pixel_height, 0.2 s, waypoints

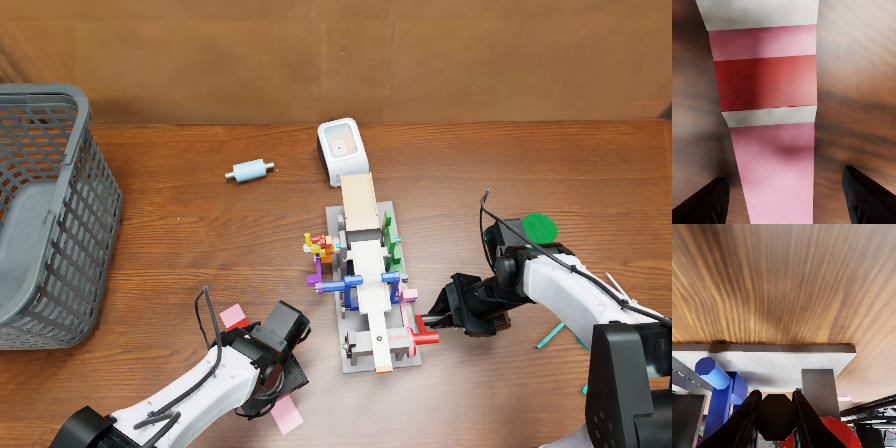R 169 805 247, -58 82 -6, 10 0 -100, 18. L -117 852 139, 1 100 1, 85 -1 53, 64. Camera 866, -1 88 48, 100 1 0

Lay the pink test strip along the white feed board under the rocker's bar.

R437319061500500500482 L273391011498500501501
